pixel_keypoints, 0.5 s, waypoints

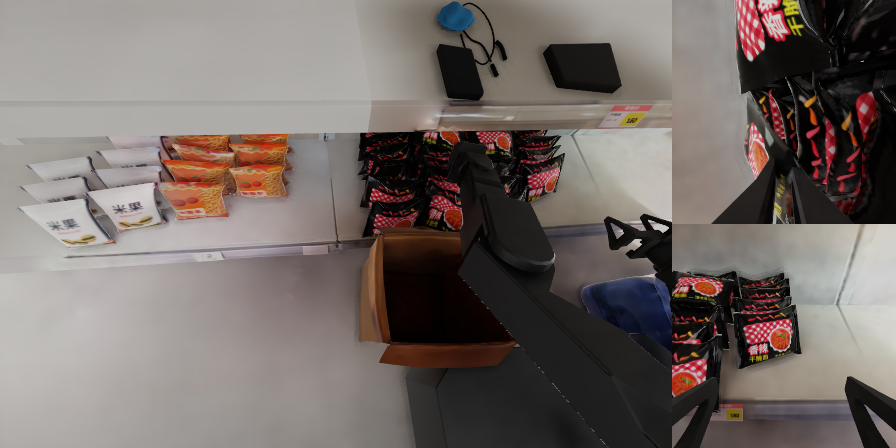R 711 -9 745, -13 -72 68, 99 -6 13, 99. L 330 -203 836, 3 -59 81, -15 80 59, 11. Camera 820, 10 -36 -93

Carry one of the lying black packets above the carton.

R832553500 L644429290650416308654402312
